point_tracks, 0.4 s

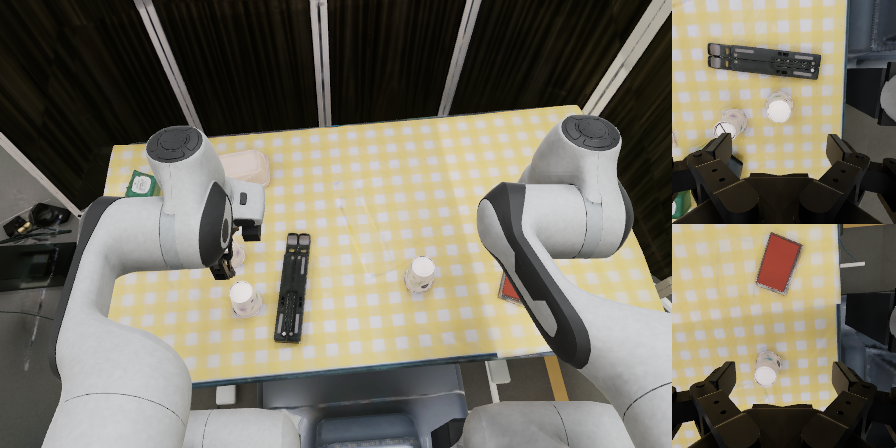R 321 34 889, 2 45 89, -1 89 -45, 85. L -193 49 890, 2 46 89, 2 89 -46, 85. Camera 1121, -2 -47 -88
0: (532.7, 211.4, 0.782)
1: (505.9, 217.4, 0.913)
2: (514.8, 269.2, 0.865)
10: (215.4, 220.2, 0.784)
11: (229.0, 277.2, 0.866)
12: (233.5, 225.1, 0.914)

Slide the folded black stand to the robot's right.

10: (222.1, 218.0, 0.805)
11: (237.1, 273.5, 0.888)
12: (233.2, 223.5, 0.936)
